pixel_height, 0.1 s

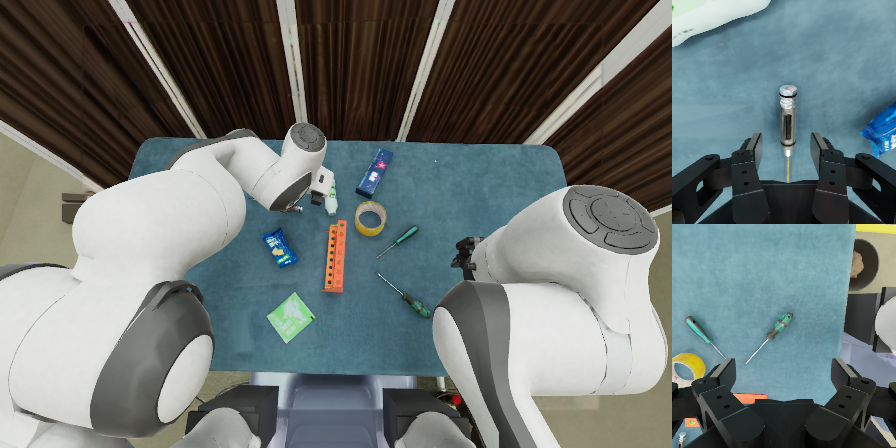R 225 555 76, 1 100 -4, 1 -4 -100, 85. L -139 789 365, -26 96 5, -23 -1 -97, 43. Camera 848, 0 94 34, 100 0 0

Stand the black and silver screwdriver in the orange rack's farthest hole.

L288203039501500499501
